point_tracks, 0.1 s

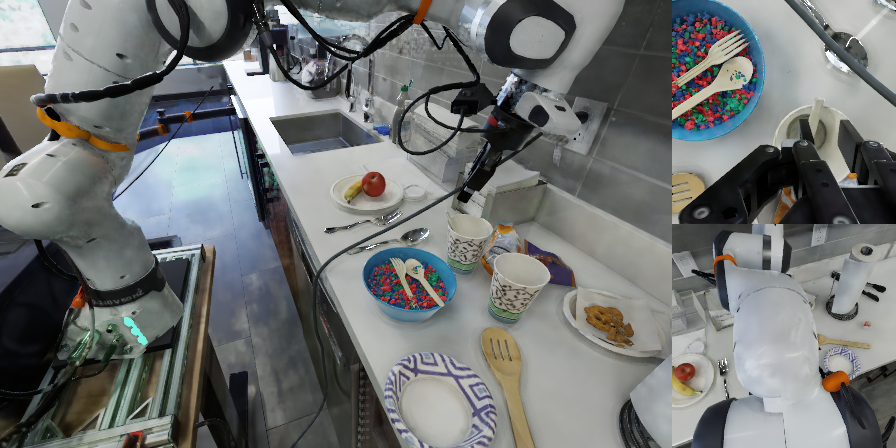R 252 -61 640, -27 72 64, 43 -50 75, 26. Camera 506, -3 -83 -56
0: (501.9, 137.7, 0.564)
1: (464.0, 197.8, 0.623)
2: (467.2, 187.7, 0.658)

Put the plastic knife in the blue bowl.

0: (505.0, 141.5, 0.568)
1: (465.4, 199.6, 0.630)
2: (468.6, 189.0, 0.664)
